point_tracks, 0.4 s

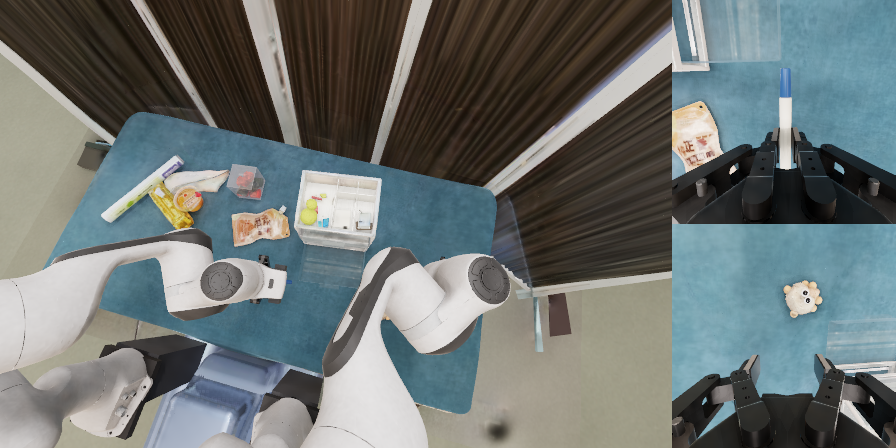R 192 157 736, -9 24 97, -98 -17 -5, 58. L -202 158 842, 1 17 99, -15 97 -17, 12. Camera 956, 0 -29 -96
0: (431.4, 284.7, 0.620)
1: (427.1, 288.8, 0.738)
2: (397.2, 284.0, 0.734)
10: (254.2, 279.3, 0.724)
11: (265.0, 284.3, 0.839)
12: (267.1, 273.0, 0.845)

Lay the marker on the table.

0: (399.7, 305.0, 0.659)
1: (387.9, 301.0, 0.778)
2: (375.9, 299.1, 0.773)
10: (225.4, 281.3, 0.741)
11: (239.3, 288.7, 0.853)
12: (241.0, 281.8, 0.859)
